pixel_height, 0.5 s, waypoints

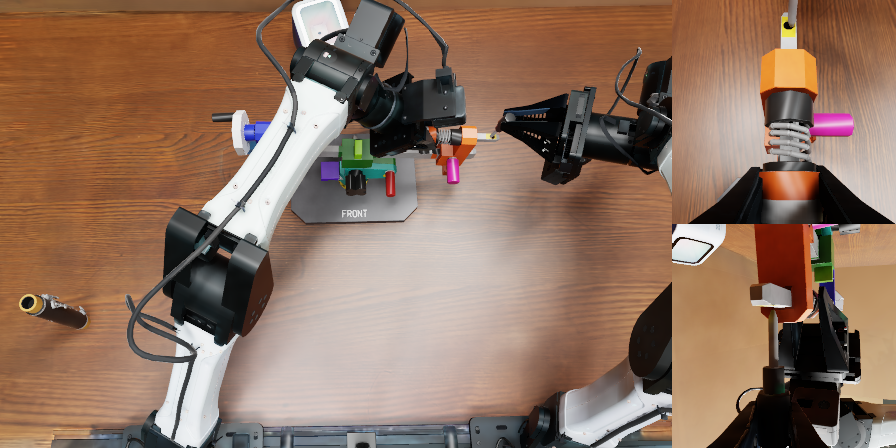R 230 662 358, -92 23 31, -32 0 -95, 14. L 128 718 366, 67 74 2, -1 4 -100, 25. Camera 896, 0 95 31, 100 0 0

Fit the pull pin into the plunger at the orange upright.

R511123226501501499486 L429137180500501498475
